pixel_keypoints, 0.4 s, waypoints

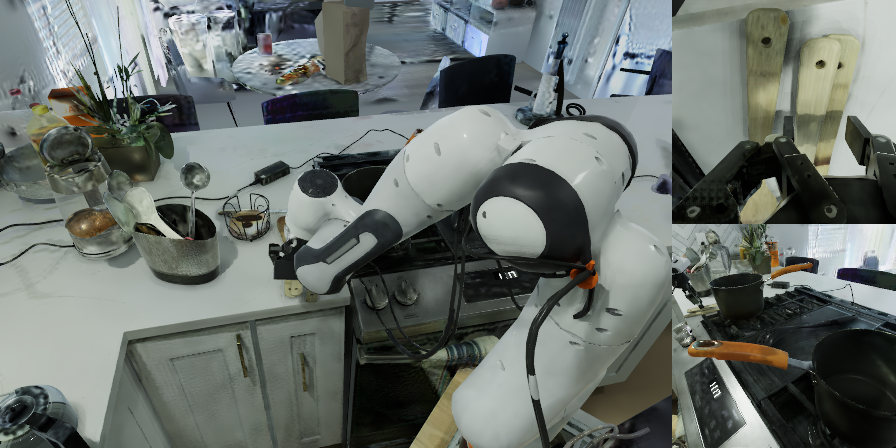R -96 106 1024, -19 52 83, -98 -9 -17, 42. Camera 758, 0 -78 -63

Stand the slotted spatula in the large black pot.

R468539509476576509447572508
